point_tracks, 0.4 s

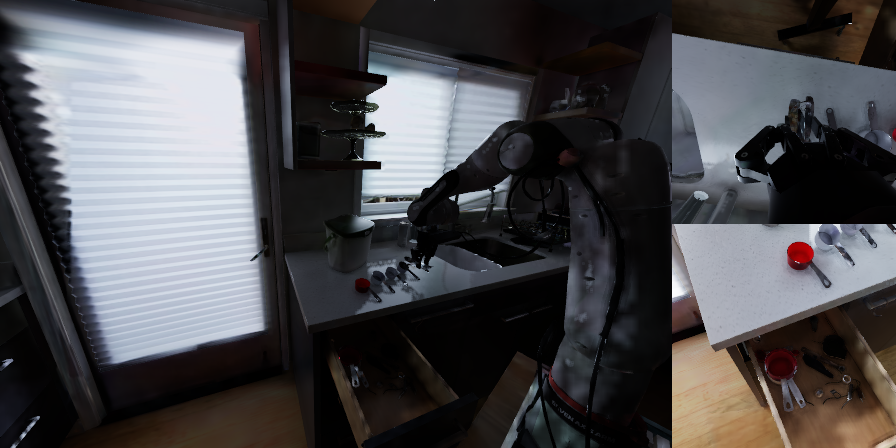R 387 184 991, 1 95 31, -89 15 -42, 43. Camera 525, 1 -96 -27
0: (425.4, 240.2, 0.954)
1: (427.4, 263.4, 1.004)
2: (417.1, 266.6, 0.977)

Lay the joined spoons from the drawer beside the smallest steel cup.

0: (426.8, 237.9, 1.013)
1: (425.5, 260.7, 1.056)
2: (422.5, 262.1, 1.043)
